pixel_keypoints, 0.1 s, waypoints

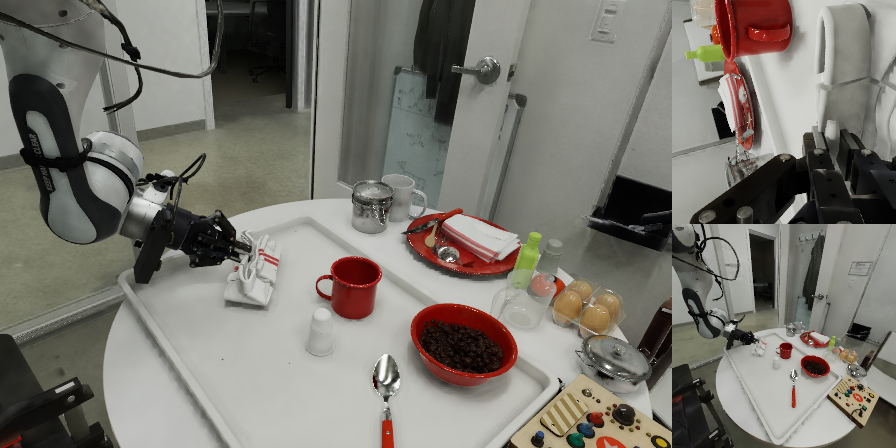R -171 56 871, 86 37 35, -50 74 45, 9. Camera 559, 6 -87 -50

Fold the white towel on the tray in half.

R342521511405548513401559509
